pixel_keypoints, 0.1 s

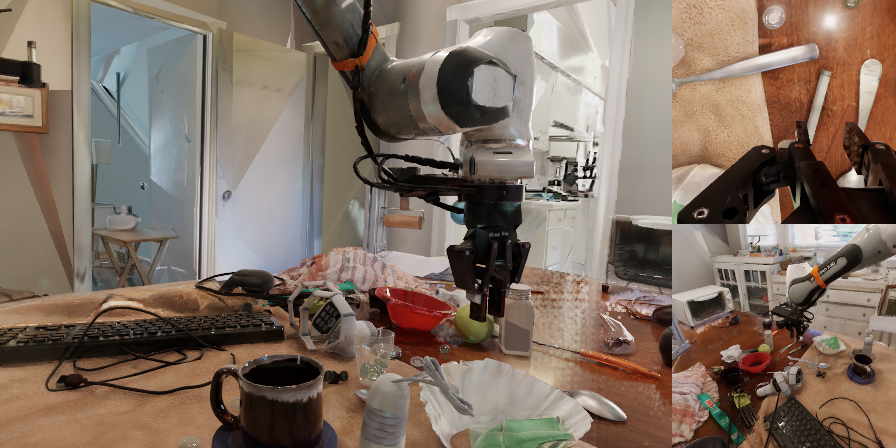R 199 112 596, -2 99 11, 84 -4 55, 29. Camera 249, 4 -100 -9

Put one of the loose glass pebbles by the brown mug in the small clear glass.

R626493473610637470636626480
